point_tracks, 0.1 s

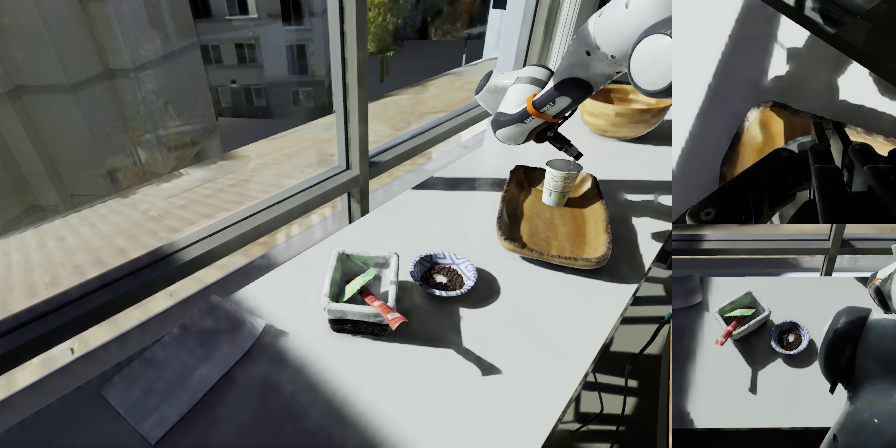R 647 -187 1059, 84 46 29, 0 54 -84, 9. Camera 641, -5 -83 -56
0: (545.7, 130.9, 1.024)
1: (573.3, 152.4, 1.071)
2: (578.9, 156.6, 1.046)

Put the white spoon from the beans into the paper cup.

0: (543.9, 131.5, 1.028)
1: (572.3, 152.6, 1.073)
2: (576.1, 155.6, 1.057)
